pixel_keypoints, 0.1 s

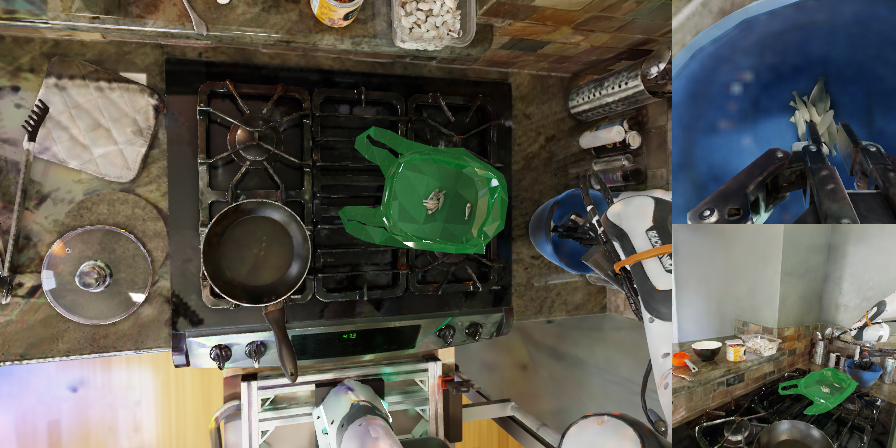R 542 19 852, -21 -1 98, -81 -56 -18, 20. Camera 770, 21 1 -98

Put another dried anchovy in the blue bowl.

R802518406753522420738505418
